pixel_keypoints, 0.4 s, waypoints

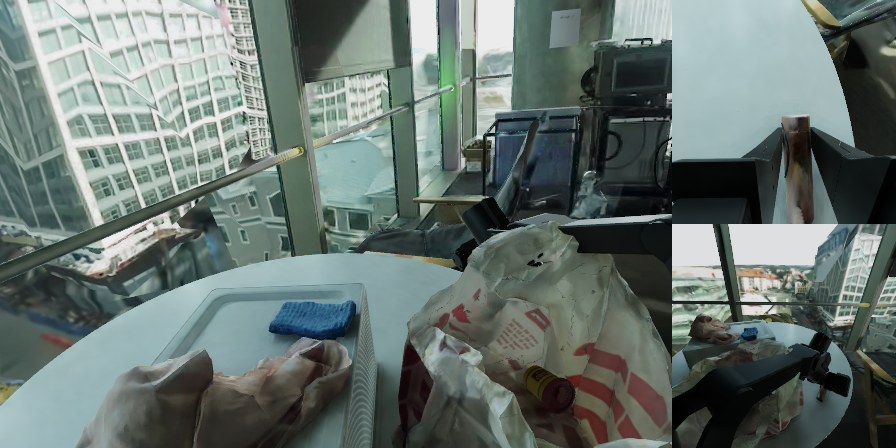R 287 145 792, 7 50 86, 88 -43 18, 21. Camera 481, -12 -93 -35

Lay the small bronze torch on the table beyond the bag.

R666589506645627509653619504
